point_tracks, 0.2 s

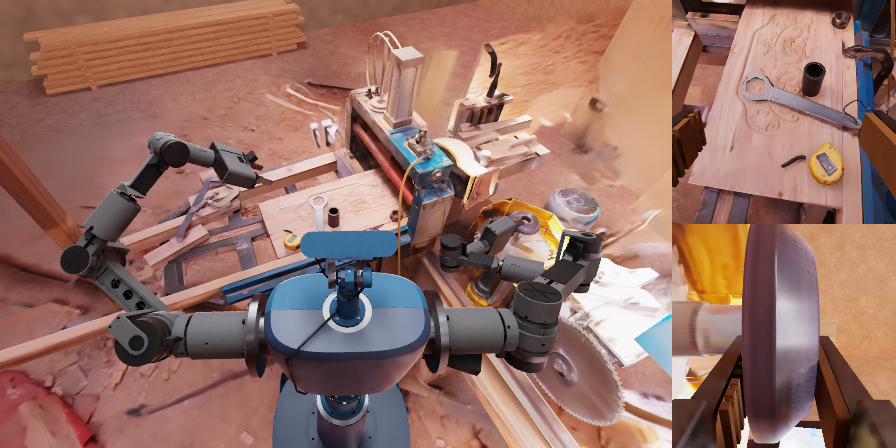R 584 6 1170, 86 -39 34, 0 -66 -75, 21. L -210 -143 1058, 66 13 74, 49 66 -56, 65. Camera 992, 0 -65 -76
0: (491.6, 240.8, 1.129)
1: (515.7, 230.0, 1.186)
2: (520.6, 221.5, 1.155)
10: (227.1, 164.1, 0.970)
11: (269.4, 183.4, 1.034)
12: (258.1, 166.3, 1.082)

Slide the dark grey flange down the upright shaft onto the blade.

0: (489.8, 244.3, 1.143)
1: (514.9, 231.3, 1.192)
2: (517.2, 227.3, 1.177)
10: (228.0, 164.2, 0.969)
11: (270.1, 183.9, 1.034)
12: (258.9, 166.5, 1.082)
